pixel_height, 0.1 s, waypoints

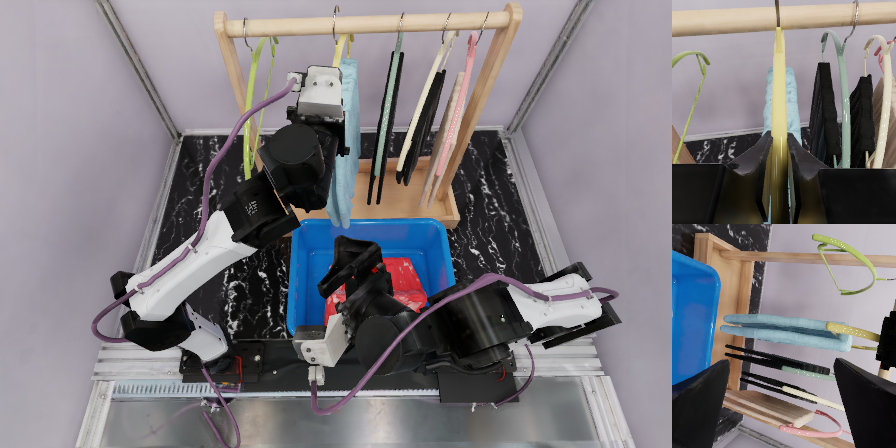R 9 522 226, -67 40 62, -19 -91 38, 85. L -13 426 466, 15 -10 98, 99 -2 -15, 11. Camera 957, -1 87 50, 100 1 0

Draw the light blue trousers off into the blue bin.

R342265435499499500501 L313118514494522509489
